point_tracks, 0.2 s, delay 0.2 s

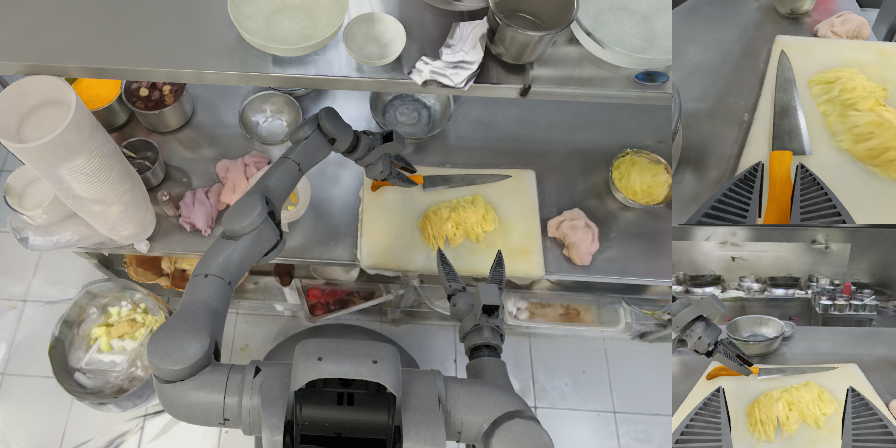R 290 66 1143, 6 -73 68, 100 4 -3, 119. L 200 -124 1389, 69 28 67, 1 92 -39, 32. Camera 1294, 0 -38 -93
0: (475.9, 299.6, 1.061)
1: (437.0, 252.6, 1.146)
2: (500.9, 255.6, 1.141)
10: (383.0, 161.0, 1.309)
11: (412.2, 185.9, 1.379)
12: (410.9, 168.7, 1.399)

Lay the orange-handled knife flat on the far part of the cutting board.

10: (384.2, 160.6, 1.307)
11: (413.4, 188.2, 1.374)
12: (412.0, 165.8, 1.400)
